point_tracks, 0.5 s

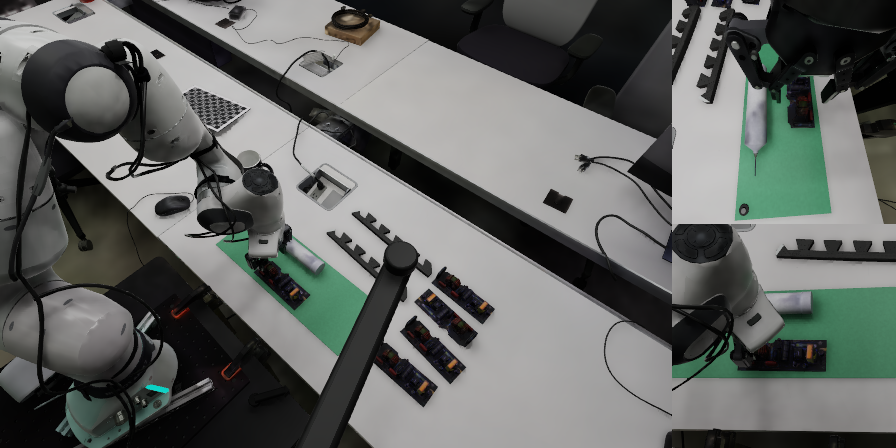R -177 97 1025, -7 53 84, -69 58 -43, 71. Camera 977, 0 -57 -82
0: (268.1, 237.4, 0.924)
1: (284.0, 249.3, 1.045)
2: (258.7, 269.9, 1.006)

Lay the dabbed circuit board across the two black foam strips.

0: (261.0, 235.7, 0.913)
1: (280.6, 249.5, 1.030)
2: (255.0, 270.6, 0.993)
